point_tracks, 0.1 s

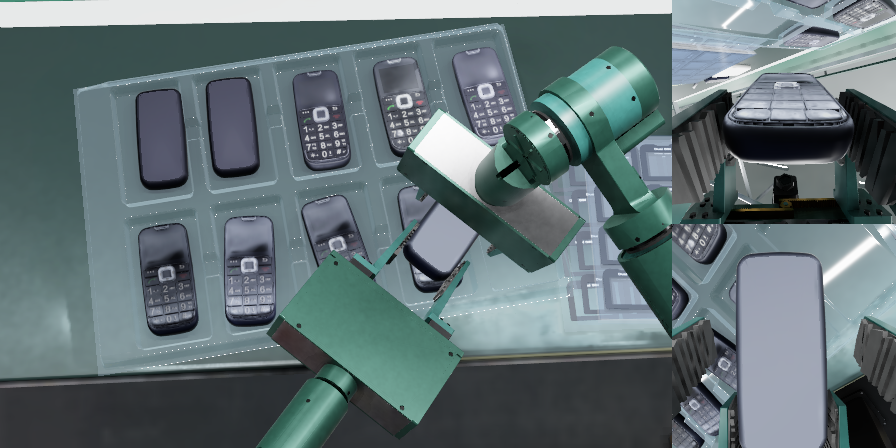R 121 -8 1014, -5 15 99, 78 62 -5, 78. L 90 30 1006, 53 -64 56, -78 -62 4, 53. Camera 1051, 0 -39 -92
0: (486.4, 193.9, 0.896)
1: (422.1, 184.4, 1.017)
2: (503.2, 247.6, 1.012)
10: (365.8, 343.5, 0.939)
11: (400.7, 231.5, 1.008)
12: (461.4, 279.2, 1.005)

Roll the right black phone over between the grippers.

0: (484.4, 195.2, 0.902)
1: (421.3, 186.7, 1.022)
2: (497.6, 244.9, 1.019)
10: (366.0, 343.7, 0.940)
11: (405.4, 235.3, 1.008)
12: (456.9, 275.8, 1.005)
